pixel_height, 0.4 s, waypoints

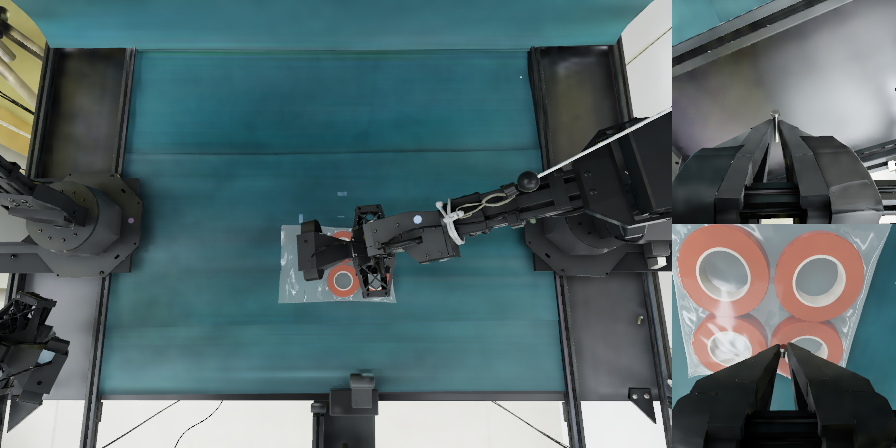R 62 741 89, 2 100 0, -8 0 100, 4. L -501 733 -53, -1 100 0, -36 0 -93, 3. Camera 781, 0 98 20, 100 0 0

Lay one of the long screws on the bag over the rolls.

R367257035500499502496 L049337048500500500497
